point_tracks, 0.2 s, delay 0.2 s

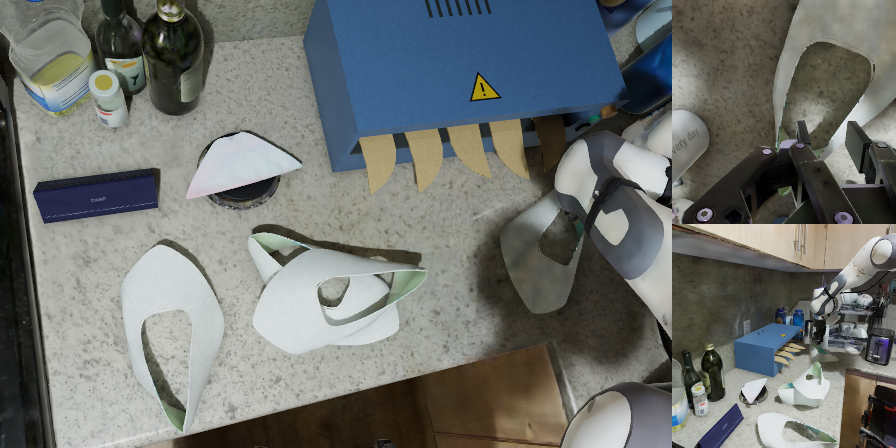R 394 -13 987, -7 31 95, -100 -6 -6, 33. Camera 953, 22 -27 -94
0: (622.6, 188.6, 0.873)
1: (600.3, 216.8, 0.988)
2: (568.0, 214.8, 0.985)

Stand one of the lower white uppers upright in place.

0: (625.9, 181.0, 0.904)
1: (606.2, 208.4, 1.019)
2: (574.8, 206.4, 1.018)
